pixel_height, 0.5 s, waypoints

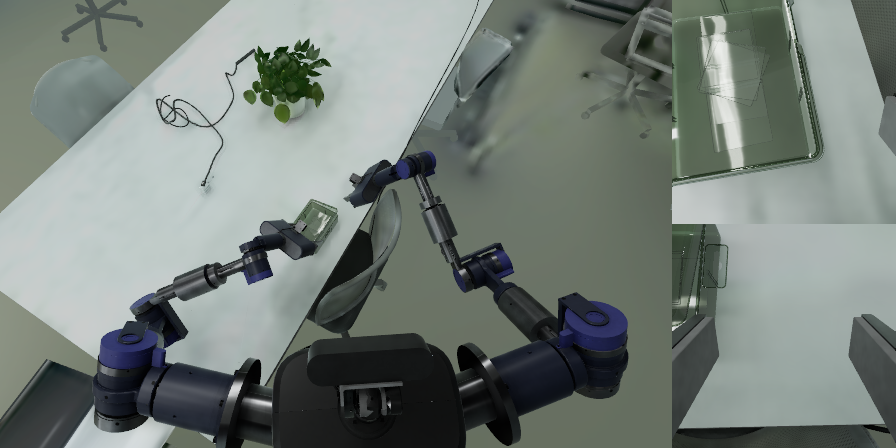R 26 1158 745, -47 83 30, 50 -3 87, 54. L -119 1169 588, 41 77 49, 77 0 -64, 89. Camera 1286, -2 88 47, 100 2 0

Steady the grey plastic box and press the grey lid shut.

R352192127500500500501 L312234124498498500501
